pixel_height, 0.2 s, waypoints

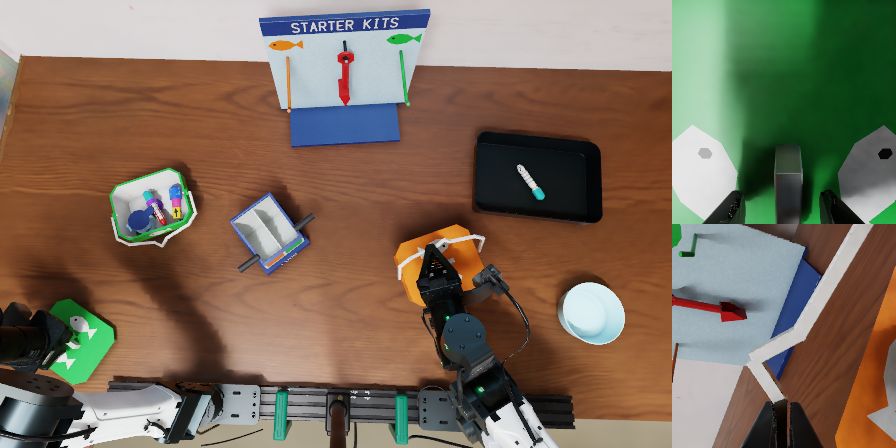R 166 717 129, -12 29 95, 35 91 -23, 4. L -540 844 -25, 1 100 -1, 52 0 86, 30. Camera 874, 0 97 25, 100 0 0

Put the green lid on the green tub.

R423233198509508504496 L065341032500500500499
